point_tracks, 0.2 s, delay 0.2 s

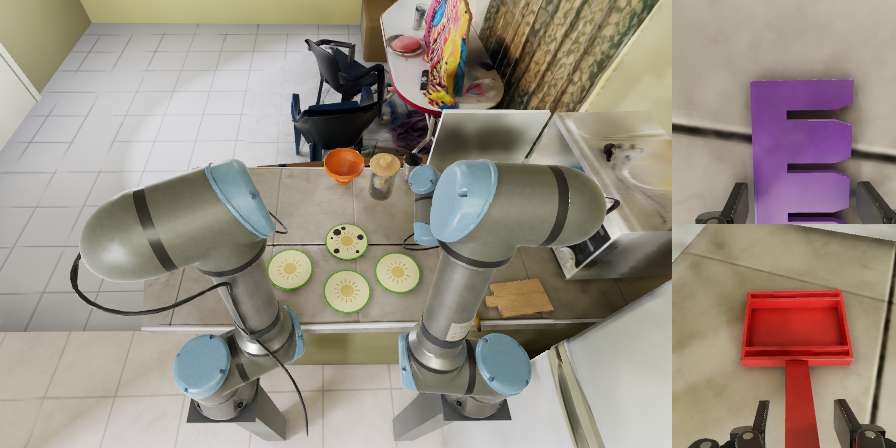R 391 -33 1147, 59 25 77, 36 77 -53, 46. L -317 87 1136, -1 57 82, 99 -13 11, 73. Camera 997, 1 -57 -82
0: (447.6, 201.8, 1.054)
1: (455.5, 205.5, 1.164)
2: (466.9, 221.4, 1.129)
10: (224.6, 230.6, 1.038)
11: (248.8, 250.0, 1.141)
12: (218.5, 254.2, 1.131)

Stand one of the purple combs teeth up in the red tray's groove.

0: (447.6, 201.8, 1.054)
1: (455.5, 205.5, 1.164)
2: (466.9, 221.3, 1.129)
10: (224.6, 230.6, 1.038)
11: (240.5, 251.1, 1.139)
12: (226.8, 253.0, 1.134)
